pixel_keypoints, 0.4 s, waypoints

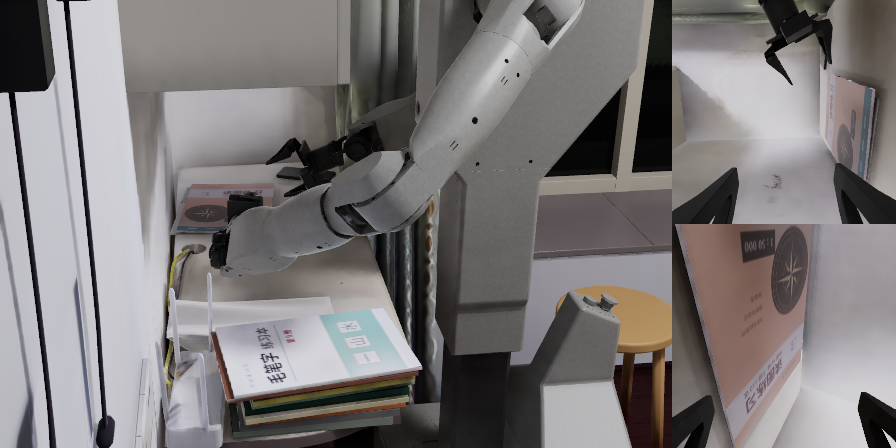R -133 -109 2314, -89 36 28, -45 -81 -38, 89. L -170 -31 2009, 12 -40 91, -2 92 40, 59. Camera 924, 0 -91 -40

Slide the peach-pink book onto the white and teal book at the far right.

R503383496470444497446385496 L406513500418506501417449499
